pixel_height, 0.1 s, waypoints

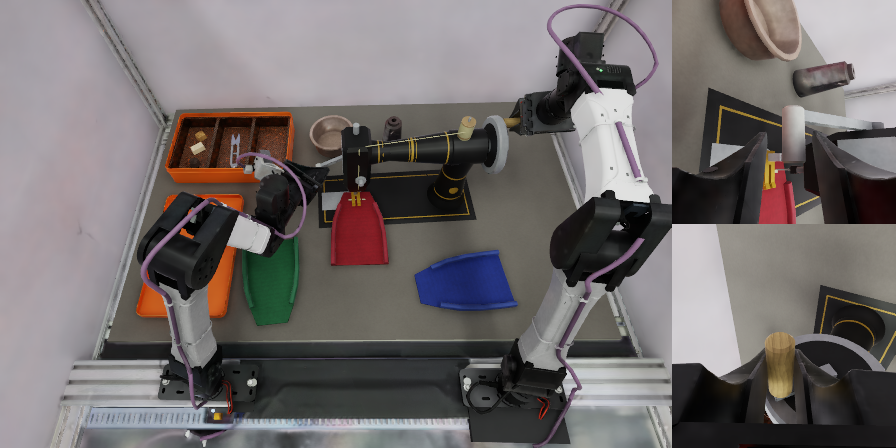R 363 632 593, 12 86 50, 3 50 -86, 20. L -70 769 570, 33 21 92, 48 -88 3, 37. Camera 858, -3 87 49, 100 4 0

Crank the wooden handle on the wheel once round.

R524136231492501500488 L319175089500500500501
